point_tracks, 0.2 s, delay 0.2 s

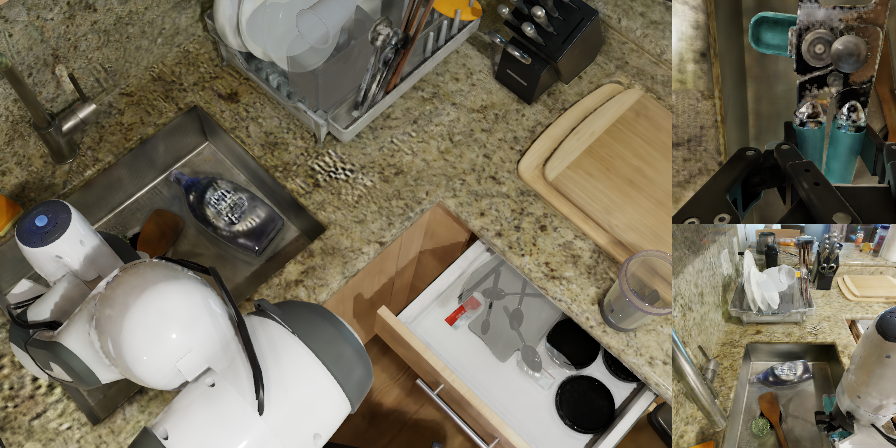R -350 150 1153, 0 44 90, -68 -66 32, 49. Camera 1319, 0 -44 -90
0: (98.8, 290.1, 1.045)
1: (133.3, 331.3, 1.142)
2: (108.7, 301.5, 1.164)

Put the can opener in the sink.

0: (107.6, 301.7, 1.085)
1: (132.9, 332.2, 1.188)
2: (123.0, 320.1, 1.197)
